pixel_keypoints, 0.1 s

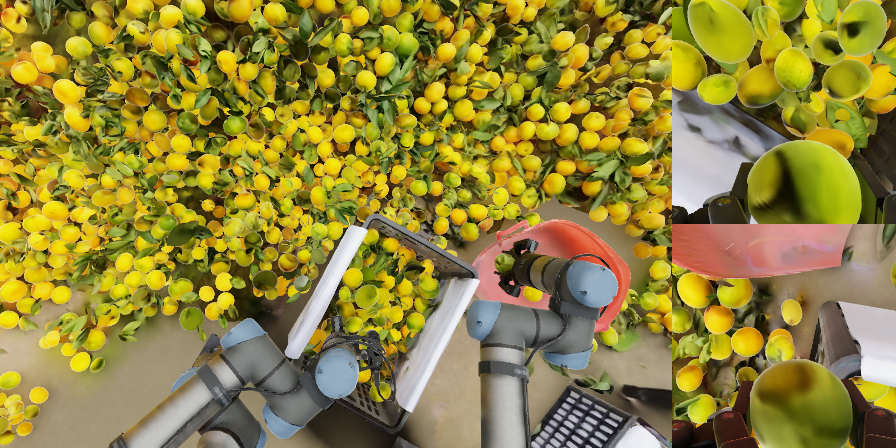R 426 101 973, -8 -2 100, -36 93 -1, 51. L 8 293 975, 2 9 100, 7 99 -9, 56. Camera 1344, -1 -10 -99

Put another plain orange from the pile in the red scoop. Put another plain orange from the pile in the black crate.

R712580546686560540681576541 L517696566516691560515670556
